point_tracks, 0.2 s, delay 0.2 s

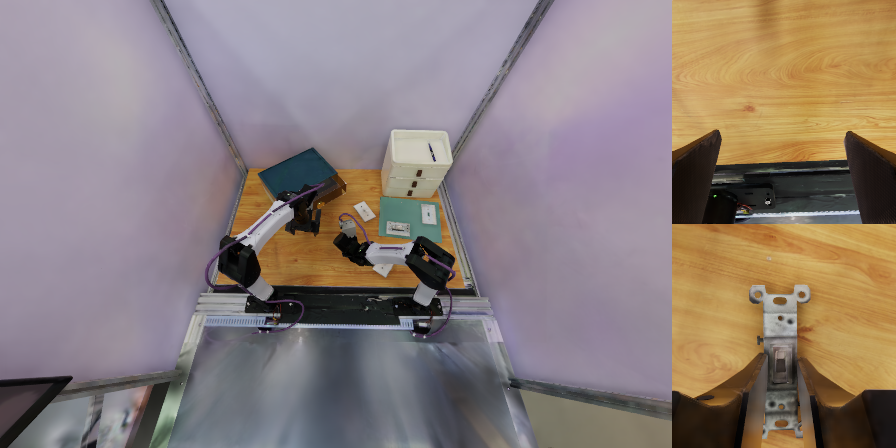R 52 106 1009, -16 -26 95, 97 -23 10, 21. L -134 35 916, 2 28 96, 100 8 -5, 85. Camera 954, 0 -50 -86
0: (353.0, 256.7, 0.895)
1: (342.8, 247.5, 1.007)
2: (351.3, 245.4, 1.011)
10: (299.5, 224.4, 0.801)
11: (317.0, 233.1, 0.914)
12: (292.6, 231.2, 0.919)

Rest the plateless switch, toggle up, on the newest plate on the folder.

0: (353.4, 253.6, 0.868)
1: (343.8, 244.0, 0.980)
2: (349.7, 242.6, 0.983)
